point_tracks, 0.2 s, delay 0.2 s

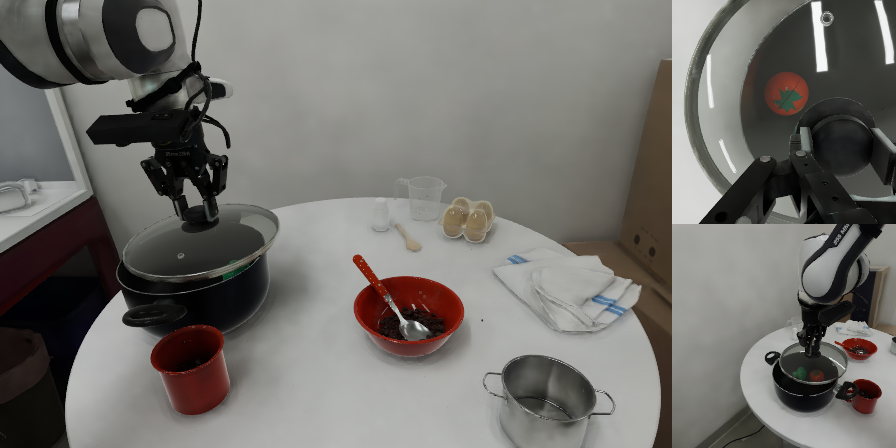R -218 -17 676, 9 89 45, -97 -2 24, 44. Camera 453, -7 -90 -44
0: (178.5, 139.0, 0.623)
1: (216.3, 213.7, 0.668)
2: (179.9, 213.1, 0.684)

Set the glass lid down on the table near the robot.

0: (185.3, 136.0, 0.551)
1: (211.9, 220.3, 0.601)
2: (195.9, 219.7, 0.606)
